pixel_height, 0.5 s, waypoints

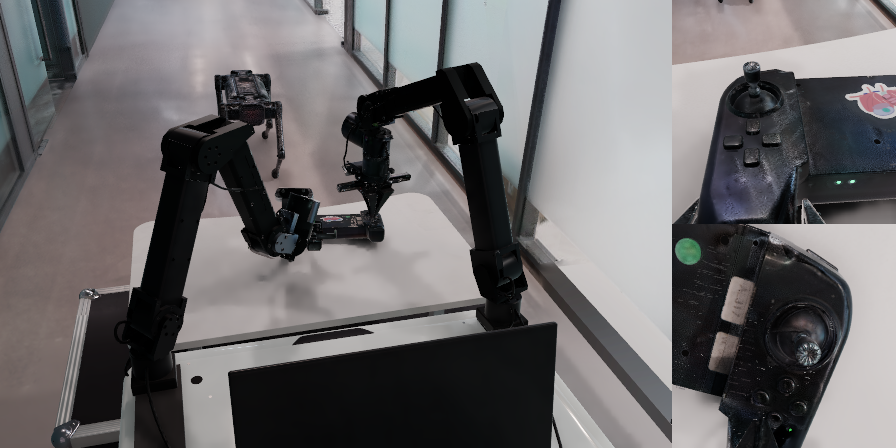R 83 659 1212, -2 100 2, 92 1 39, 0. L -84 689 1177, -2 42 91, 100 1 2, 40. Camera 722, 0 49 87, 100 0 0

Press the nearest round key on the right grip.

R375212065502501498500 L296233034500500500488
